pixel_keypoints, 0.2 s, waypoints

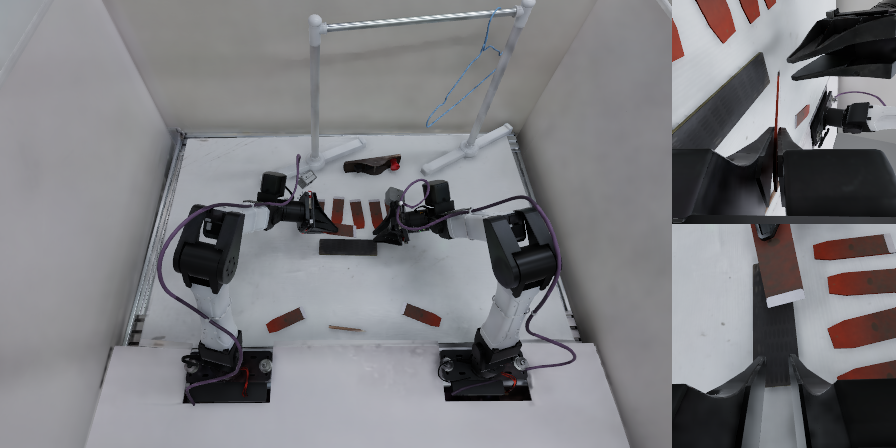R 111 30 1038, -95 14 28, 6 -80 60, 20. L -9 9 1023, 92 8 39, 39 -31 -87, 2. Camera 978, 0 -50 -87

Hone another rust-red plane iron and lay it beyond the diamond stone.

R581512510539533516538515514 L456504513498512521496516513
